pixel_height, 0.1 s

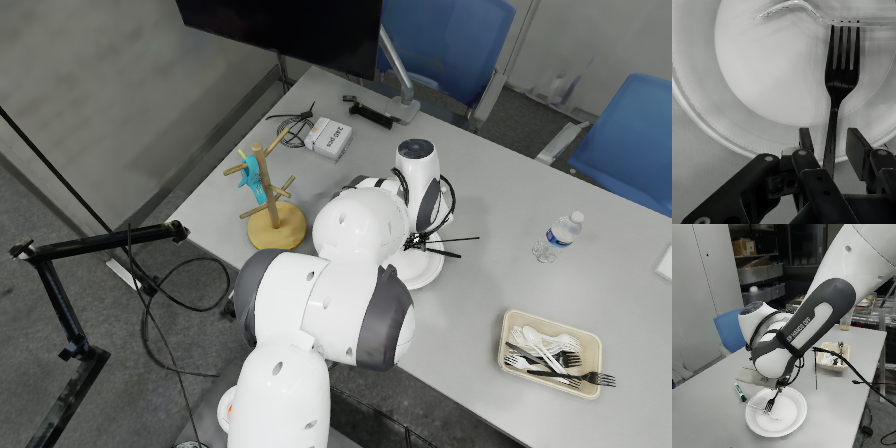R 218 995 522, 19 98 -8, 35 1 94, 31. Camera 1068, 0 87 50, 100 0 0

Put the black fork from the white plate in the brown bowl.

R424240066501503497501
